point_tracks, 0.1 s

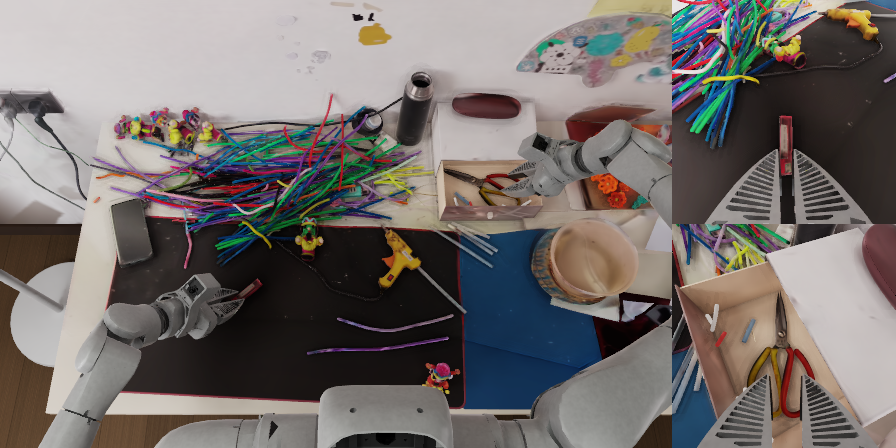R 404 -94 1343, -32 13 94, 44 -86 27, 35. L -220 164 1272, 43 -4 90, 67 68 -29, 14. Camera 1256, -1 -39 -92
0: (545.0, 172.2, 1.231)
1: (506.7, 193.5, 1.336)
2: (515.3, 173.4, 1.351)
10: (199.9, 309.0, 1.164)
11: (240.1, 305.0, 1.267)
12: (230.4, 293.7, 1.277)

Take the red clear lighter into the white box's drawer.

0: (555.2, 159.3, 1.176)
1: (514.6, 183.2, 1.282)
2: (523.7, 161.7, 1.297)
10: (199.8, 303.6, 1.136)
11: (239.2, 297.8, 1.241)
12: (233.4, 291.1, 1.247)
